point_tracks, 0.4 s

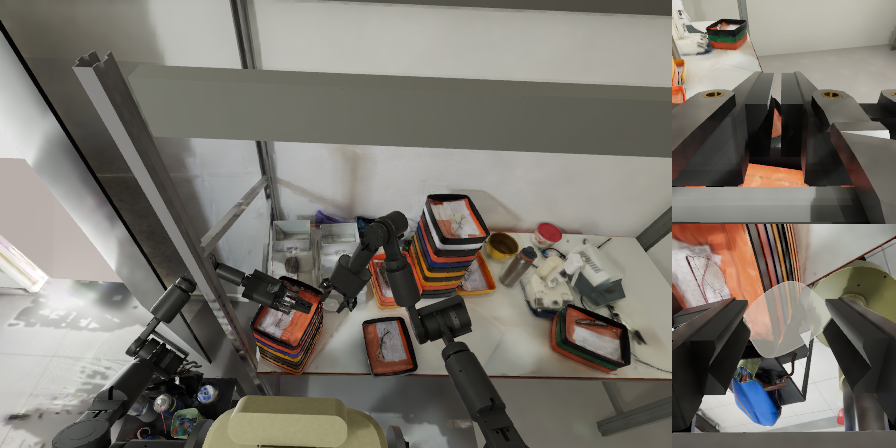R -11 241 1023, -31 63 71, 81 57 -16, 45. L -94 267 1072, 91 41 8, -27 71 -65, 4. Camera 1344, 3 -66 -75
0: (345.4, 283.0, 0.938)
1: (324.0, 296.6, 1.029)
2: (341.2, 309.5, 1.018)
10: (271.9, 292.5, 1.062)
11: (305.3, 310.8, 1.064)
12: (307.7, 304.1, 1.080)

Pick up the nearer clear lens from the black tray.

0: (324.0, 283.7, 0.937)
1: (306.8, 292.6, 1.037)
2: (317.8, 308.2, 1.019)
10: (271.9, 292.5, 1.062)
11: (305.2, 310.9, 1.064)
12: (307.8, 303.8, 1.081)
